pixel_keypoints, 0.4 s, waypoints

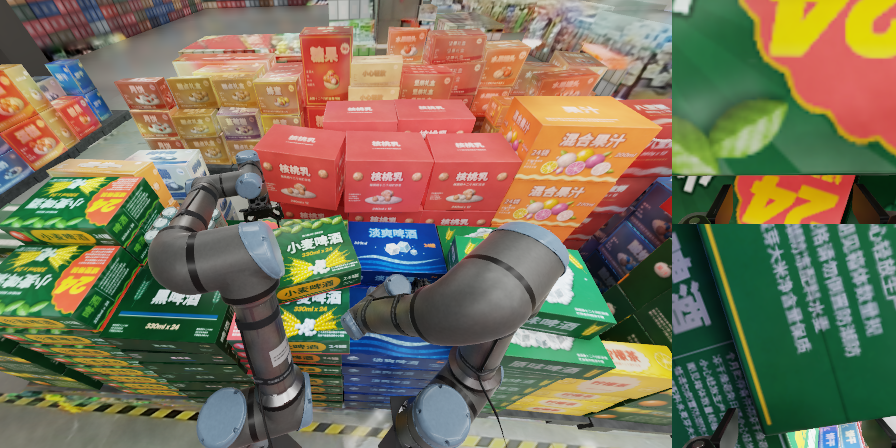R 418 310 879, 98 22 3, 13 -44 -89, 87. L -276 22 1080, 7 80 60, -97 20 -15, 87. Camera 1865, -3 -71 -71

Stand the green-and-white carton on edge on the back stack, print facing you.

R594628499619644503639637493 L425471500419512501445504500
